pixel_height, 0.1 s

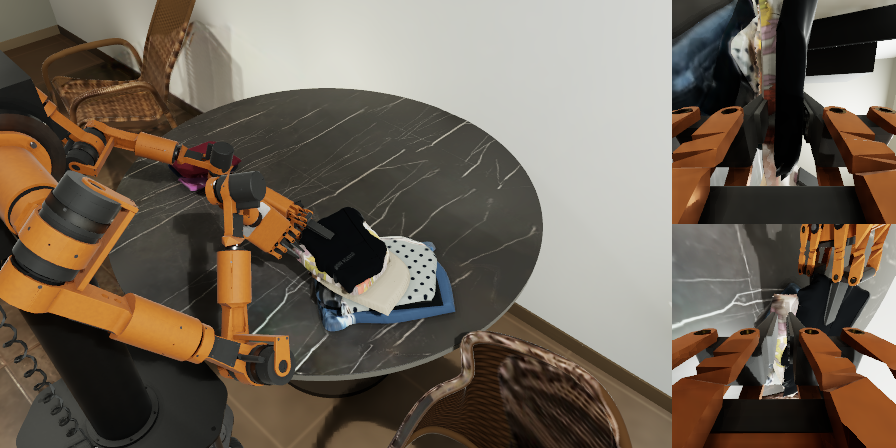R -93 909 894, 38 85 36, 62 -53 59, 9. L -25 933 962, 85 23 -47, 17 -97 -17, 25. Camera 1053, 0 68 74, 100 0 0

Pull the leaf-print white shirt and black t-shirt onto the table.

R295250144499497499491 L326237123501500500475
